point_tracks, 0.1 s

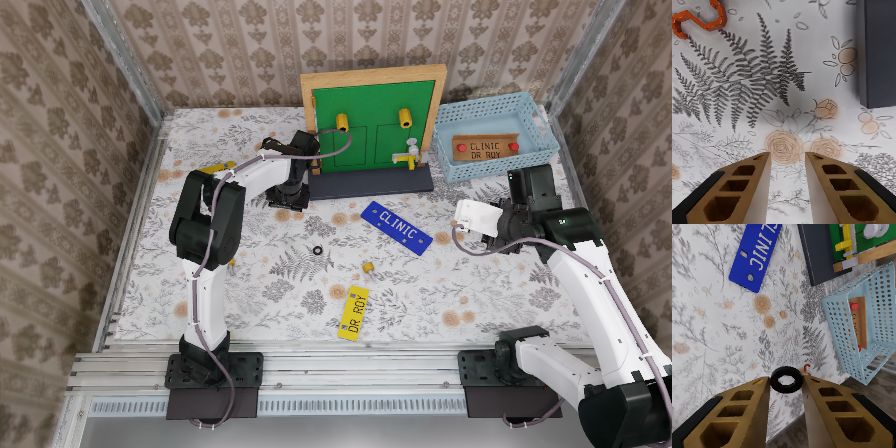R 308 1 859, -7 -3 100, 22 -98 -2, 23. L -125 -48 1080, -15 30 94, 98 16 11, 26. Camera 950, -3 -49 -87
0: (520.2, 227.0, 0.740)
1: (488.0, 235.0, 0.860)
2: (492.7, 214.1, 0.859)
10: (288.4, 186.8, 0.967)
11: (295.2, 206.5, 1.083)
12: (277.1, 203.5, 1.078)

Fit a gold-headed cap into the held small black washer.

0: (520.2, 227.0, 0.740)
1: (489.2, 229.5, 0.860)
2: (491.4, 219.7, 0.859)
10: (268.3, 194.8, 0.962)
11: (277.8, 222.8, 1.067)
12: (259.0, 220.5, 1.063)
